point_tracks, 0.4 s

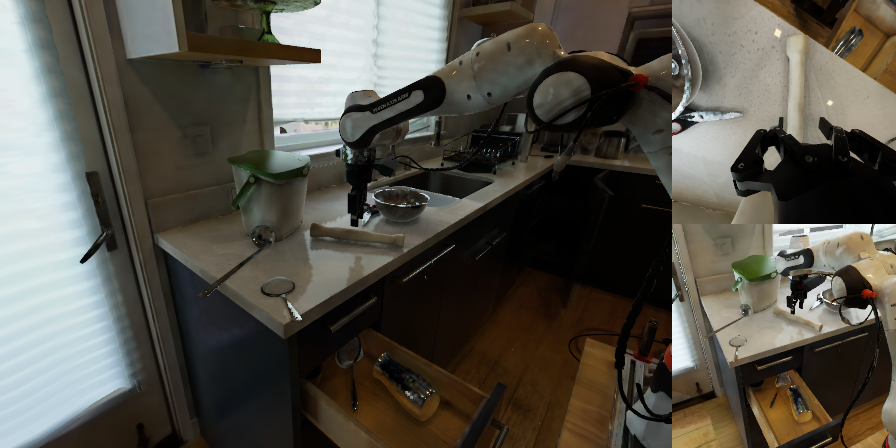R 61 -11 969, -1 94 35, -28 34 -90, 62. Camera 419, 1 -93 -37
0: (358.4, 179.5, 0.927)
1: (360.2, 215.8, 1.006)
2: (353.9, 225.2, 0.933)

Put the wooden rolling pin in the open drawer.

0: (356.9, 178.4, 0.929)
1: (358.5, 214.4, 1.010)
2: (352.4, 223.9, 0.936)
